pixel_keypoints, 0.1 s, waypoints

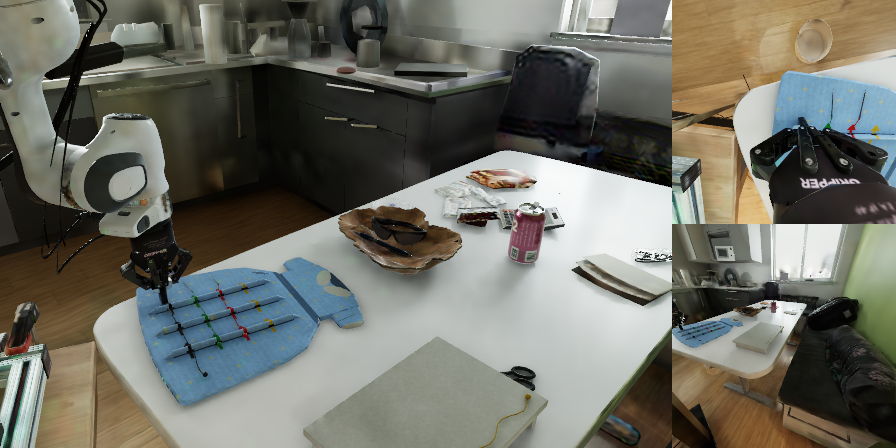R -326 136 971, 0 89 46, 86 -24 46, 1. Camera 572, 0 -90 -44

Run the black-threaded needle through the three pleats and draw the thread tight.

R318520535323603532331599529
